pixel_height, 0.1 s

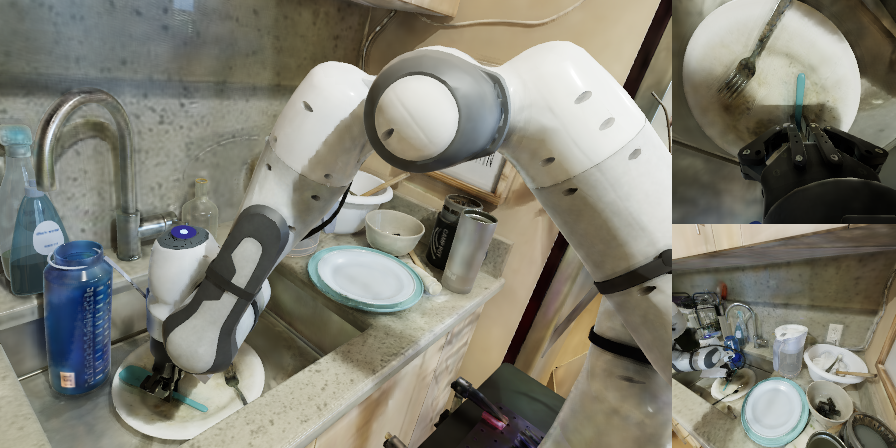R -196 634 566, -8 99 10, -29 7 -95, 17. Camera 661, 7 41 91, 99 -17 0

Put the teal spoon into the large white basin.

R184381055500504501484
